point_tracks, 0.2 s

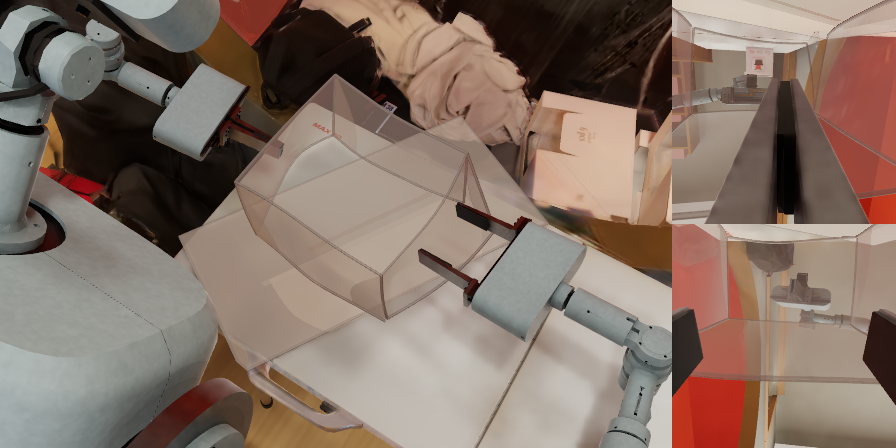R 158 16 1009, -77 -43 47, -62 69 -37, 88. L -99 -122 1134, 89 45 -5, 41 -77 49, 0. Camera 1024, 0 -50 -87
0: (521.0, 274.8, 0.953)
1: (467.1, 209.8, 1.030)
2: (424.7, 262.2, 0.989)
10: (208.4, 115.3, 1.139)
11: (277.3, 143.7, 1.138)
12: (271.7, 152.6, 1.129)

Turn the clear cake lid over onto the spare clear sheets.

0: (520.5, 274.8, 0.955)
1: (466.6, 210.2, 1.032)
2: (424.4, 262.0, 0.991)
10: (209.2, 117.1, 1.141)
11: (278.0, 145.5, 1.139)
12: (272.3, 154.3, 1.130)
